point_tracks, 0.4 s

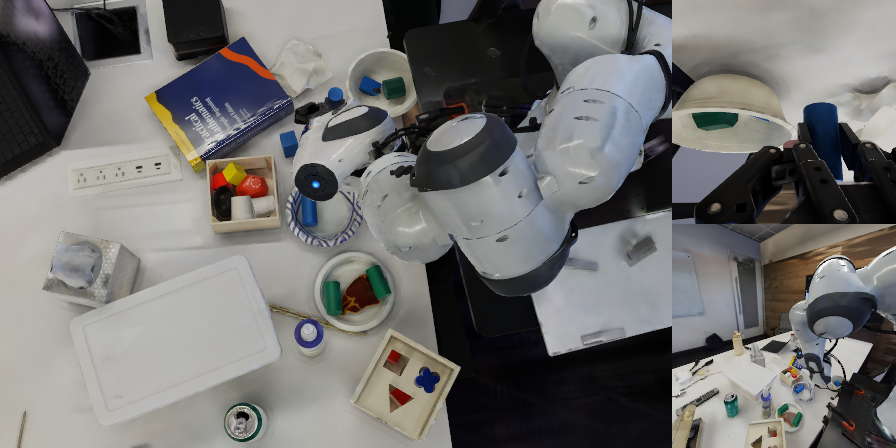R -3 -232 1412, 8 -48 87, -99 -13 3, 29. Camera 1379, 0 -28 -96
0: (328.8, 127.8, 1.308)
1: (346.9, 106.9, 1.412)
2: (322.1, 103.9, 1.413)

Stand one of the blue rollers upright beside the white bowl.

0: (329.7, 131.9, 1.325)
1: (340.5, 110.4, 1.430)
2: (330.4, 109.2, 1.430)
